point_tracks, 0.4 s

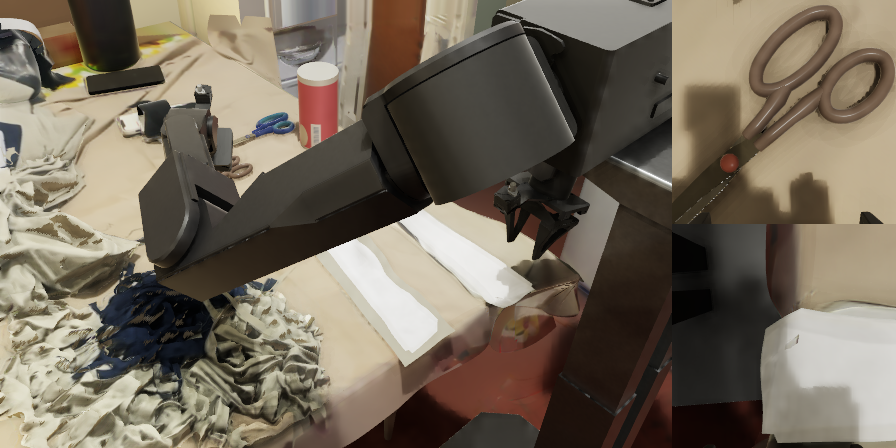R 274 28 951, -21 84 50, -59 -52 62, 44. L -225 -109 1169, -1 22 97, 100 2 1, 50. Camera 735, 0 -77 -63
0: (556.6, 170.5, 0.891)
1: (542.8, 255.6, 0.931)
2: (508.9, 232.0, 0.971)
10: (196.6, 139.2, 1.052)
11: (229.3, 163.2, 1.170)
12: (189.9, 162.5, 1.169)

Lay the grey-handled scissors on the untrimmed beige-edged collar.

0: (556.9, 170.6, 0.891)
1: (543.1, 255.8, 0.931)
2: (508.8, 232.0, 0.971)
10: (188.7, 143.4, 1.048)
11: (222.3, 165.5, 1.166)
12: (182.0, 166.2, 1.164)
